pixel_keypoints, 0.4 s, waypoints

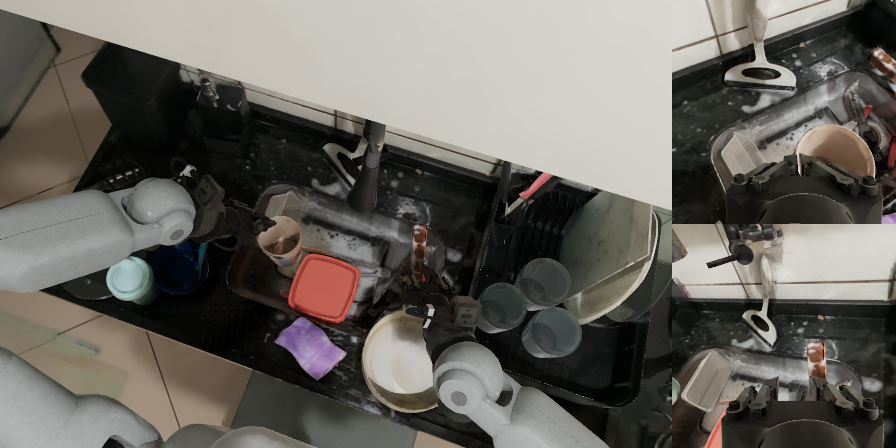R 148 79 1022, -14 -45 88, 98 9 20, 36. L -124 -2 1056, 50 2 87, 62 69 -37, 5. Camera 1164, 0 -37 -93

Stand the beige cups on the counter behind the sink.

R537576505511535511537532506 L452504532486505533479497530
